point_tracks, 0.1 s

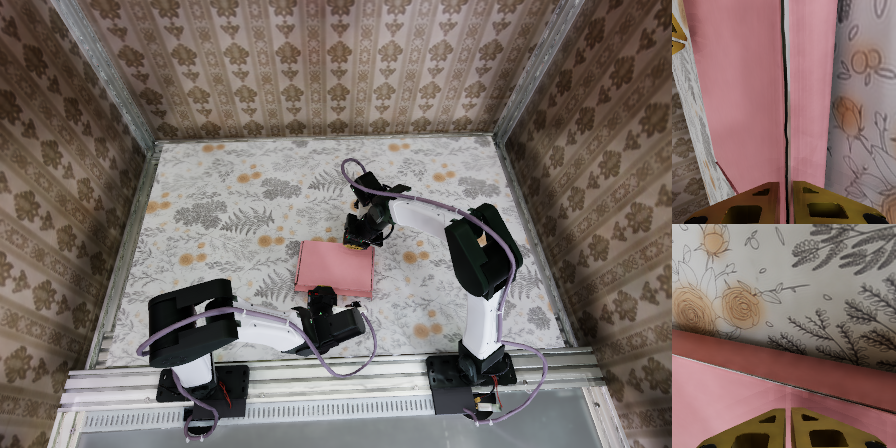R 37 54 1004, -42 45 79, 90 30 31, 0. L -30 171 939, 5 -39 92, -7 92 39, 1. Camera 935, 1 -52 -86
0: (372.2, 223.8, 0.910)
1: (346.5, 243.1, 1.001)
2: (353.2, 245.2, 1.007)
10: (319.8, 322.5, 0.829)
11: (323.9, 295.7, 0.943)
12: (324.4, 288.6, 0.935)

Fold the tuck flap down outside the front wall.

0: (373.0, 226.9, 0.918)
1: (347.3, 245.6, 1.009)
2: (353.9, 247.6, 1.016)
10: (319.8, 322.5, 0.829)
11: (323.9, 295.5, 0.943)
12: (324.4, 288.8, 0.935)
